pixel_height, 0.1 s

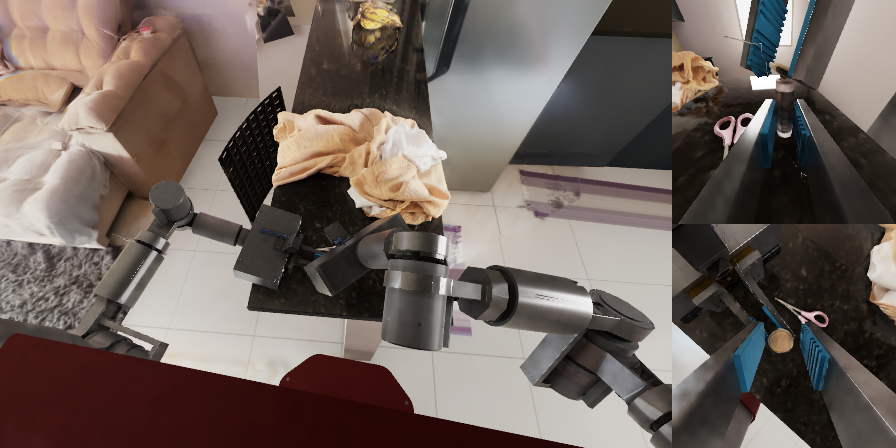R -5 530 254, -28 88 39, 81 0 58, 31. L -14 571 255, 95 21 -24, -25 1 -97, 15. Base. Head 10 59. Camera 600, 0 85 52, 100 0 0

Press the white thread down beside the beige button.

R335256072500500500499 L330265029500500500494 B500500500
